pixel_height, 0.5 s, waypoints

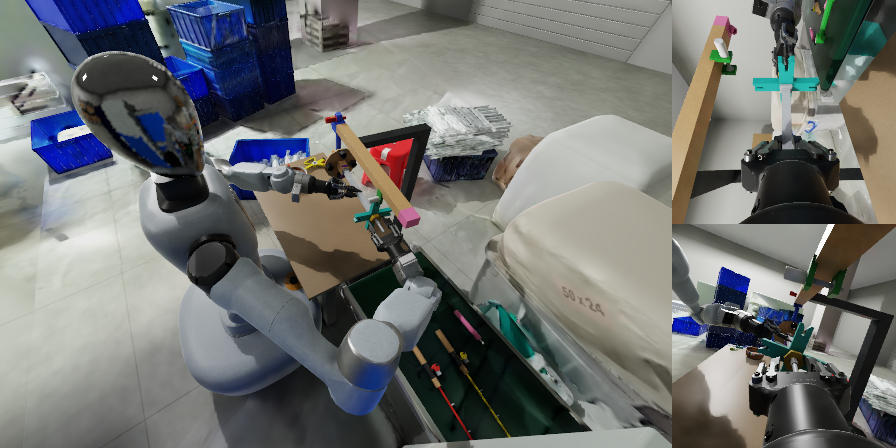R 135 683 602, -35 2 94, 90 -28 34, 45. L 86 686 740, 98 9 -16, -9 100 -3, 18. Camera 1304, 0 76 65, 100 0 0

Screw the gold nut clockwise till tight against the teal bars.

R377221617501500503455 L359193618500500500482
